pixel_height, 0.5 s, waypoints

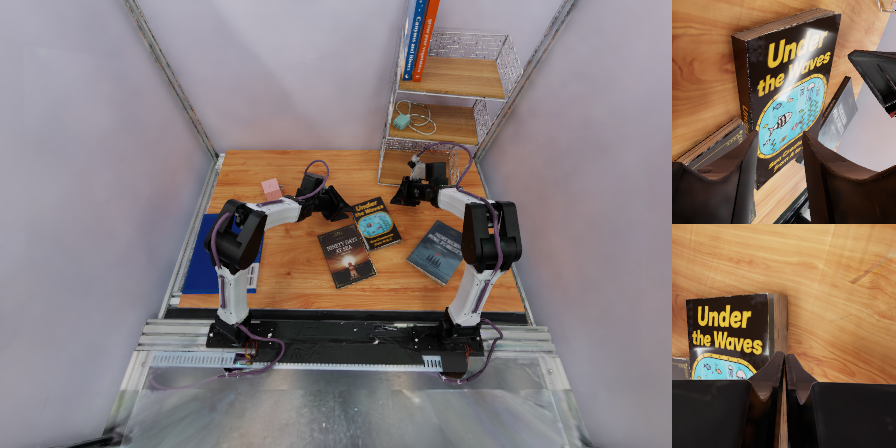R 207 805 576, -55 63 55, 83 50 26, 0. L 33 797 522, 68 61 41, 58 -79 21, 28. Camera 864, -1 86 51, 100 1 0

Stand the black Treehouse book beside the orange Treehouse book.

R395202059498498500500 L348212068500500500499
